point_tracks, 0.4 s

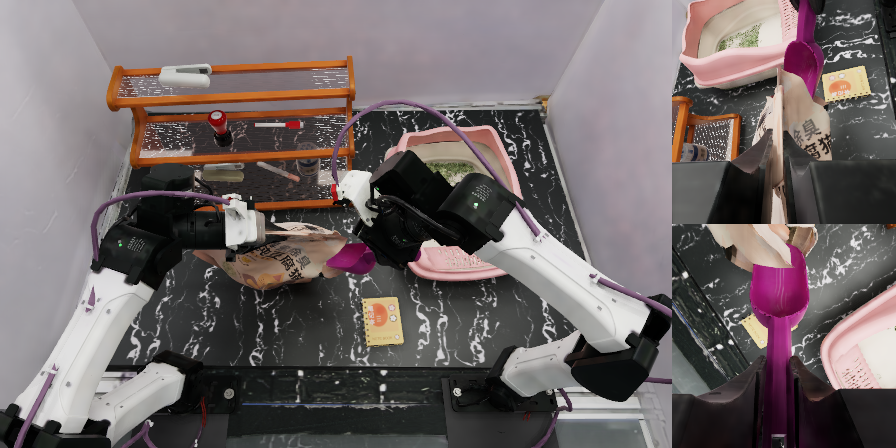R 78 46 753, -45 20 87, 47 -78 42, 20. L -91 18 740, 94 1 34, 5 98 -18, 6. Camera 934, -1 -51 -86
0: (427.8, 239.1, 0.649)
1: (377.5, 261.4, 0.745)
2: (387.8, 241.9, 0.762)
10: (203.9, 234.2, 0.699)
11: (280.6, 242.6, 0.738)
12: (280.2, 226.9, 0.742)

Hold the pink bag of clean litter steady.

0: (416.0, 238.0, 0.655)
1: (372.8, 254.6, 0.759)
2: (378.4, 245.2, 0.767)
10: (204.4, 235.1, 0.701)
11: (281.0, 242.4, 0.739)
12: (280.7, 230.3, 0.743)
